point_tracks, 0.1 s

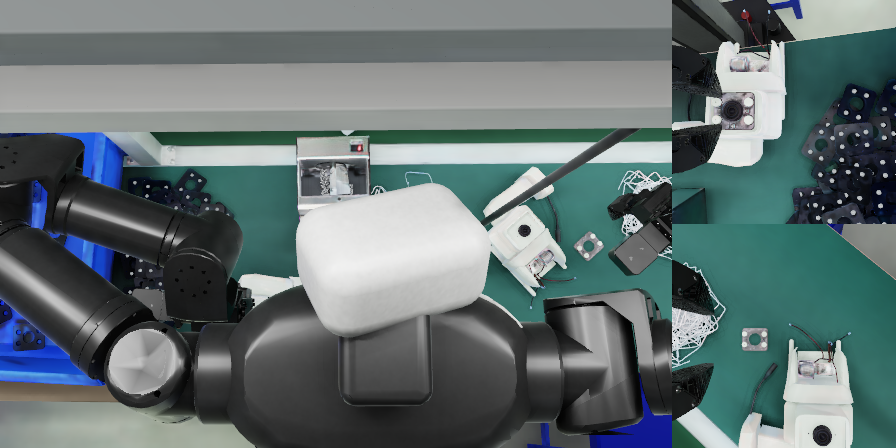R 499 9 1140, 1 16 99, -65 -75 13, 50. L -156 156 1138, 4 16 99, 9 -98 15, 27. Camera 1270, 0 -16 -99
0: (660.2, 216.8, 1.021)
1: (641.7, 244.2, 1.135)
2: (612.8, 213.9, 1.144)
10: (231.2, 313.3, 1.020)
11: (246.1, 301.2, 1.142)
12: (243.1, 328.8, 1.135)

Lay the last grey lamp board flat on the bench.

0: (660.1, 216.9, 1.021)
1: (641.8, 244.4, 1.135)
2: (612.6, 213.8, 1.144)
10: (231.0, 313.0, 1.020)
11: (245.7, 302.8, 1.142)
12: (243.2, 326.6, 1.135)
